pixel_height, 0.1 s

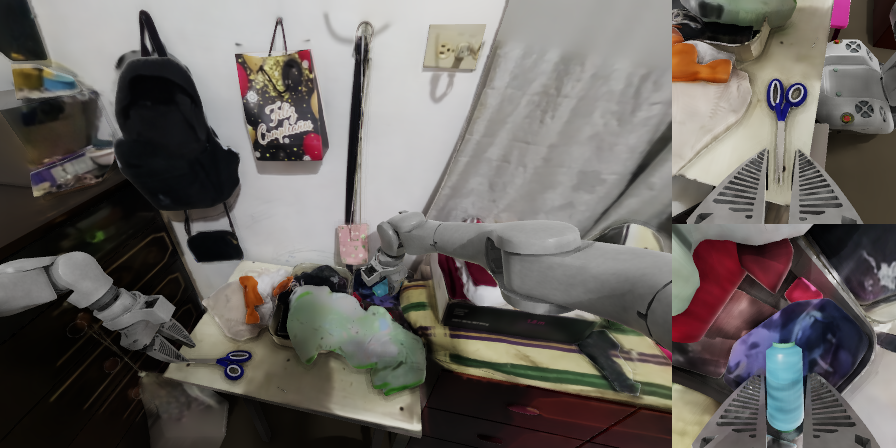R 168 721 625, 7 95 29, -54 -21 82, 52. L -400 697 382, 38 92 3, 0 3 -100, 33. Base. Camera 766, 0 59 81, 100 0 0

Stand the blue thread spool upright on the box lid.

R387287045500501500487 L186352068500500500502 B500500500
